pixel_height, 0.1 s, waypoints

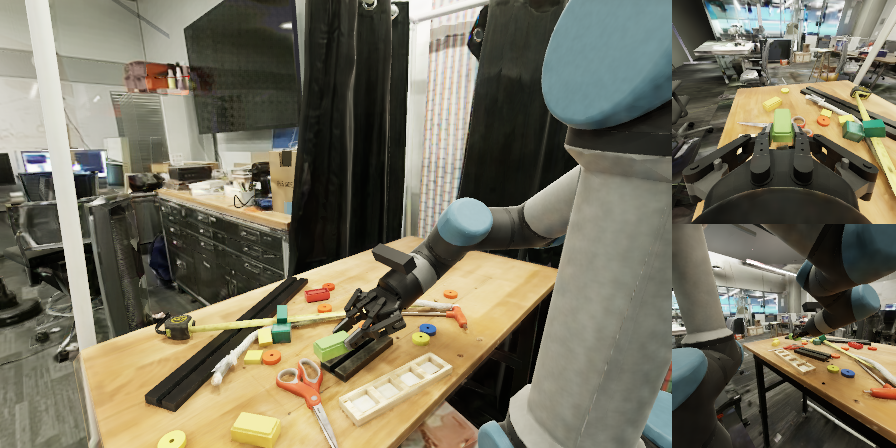R 13 332 518, -77 44 -46, -51 0 86, 29. Camera 418, -1 24 97, 100 3 0

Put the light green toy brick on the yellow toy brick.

R335343085500500500471
